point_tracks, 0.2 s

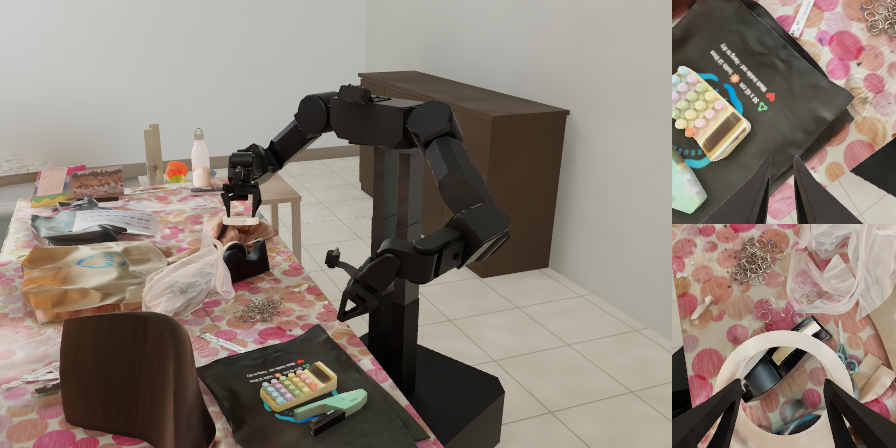R -269 -20 1852, 3 94 -33, -100 2 -3, 64. L 16 187 1356, -56 73 40, 22 -33 92, 17. Base. Camera 778, 0 -94 -34
0: (241.9, 177.9, 1.892)
1: (255.9, 216.7, 1.854)
2: (226.0, 217.1, 1.851)
10: (377.4, 274.2, 1.308)
11: (345.4, 310.3, 1.373)
12: (341.6, 318.5, 1.339)
base: (0.000, 0.000, 0.000)

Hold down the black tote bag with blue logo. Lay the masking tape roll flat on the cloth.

0: (244.5, 178.5, 1.860)
1: (261.5, 218.0, 1.825)
2: (227.3, 218.6, 1.818)
10: (377.3, 274.2, 1.308)
11: (345.3, 310.4, 1.373)
12: (341.6, 318.5, 1.340)
base: (0.000, 0.000, -0.002)
